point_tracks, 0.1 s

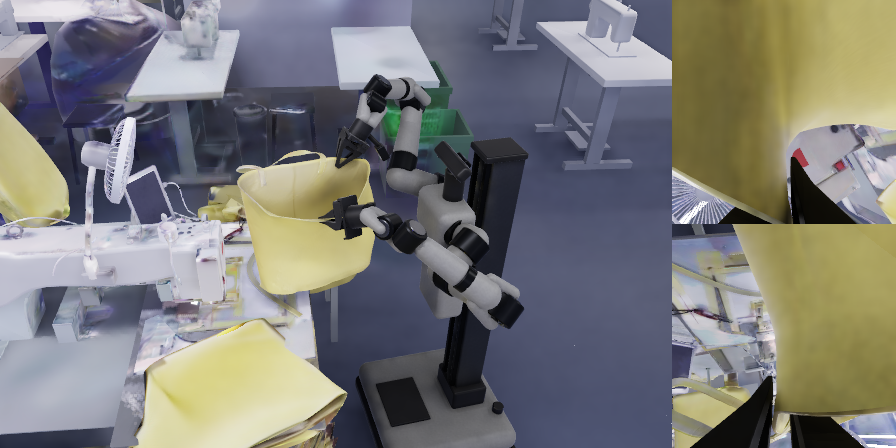R 8 -168 1638, -54 81 23, 17 37 -91, 10. L -32 -12 1494, -80 6 60, 16 98 12, 6. Base. Camera 1517, 0 -83 -56
0: (362.6, 126.7, 1.610)
1: (337.8, 161.9, 1.652)
2: (339.7, 165.0, 1.624)
10: (362.5, 216.1, 1.422)
11: (324.2, 224.2, 1.496)
12: (322.5, 214.1, 1.492)
base: (0.000, 0.000, 0.000)

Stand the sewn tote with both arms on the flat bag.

0: (368.7, 131.7, 1.585)
1: (343.4, 167.5, 1.623)
2: (344.5, 169.6, 1.605)
10: (365.8, 223.0, 1.396)
11: (327.0, 229.2, 1.472)
12: (325.9, 221.3, 1.470)
base: (0.000, 0.000, -0.001)
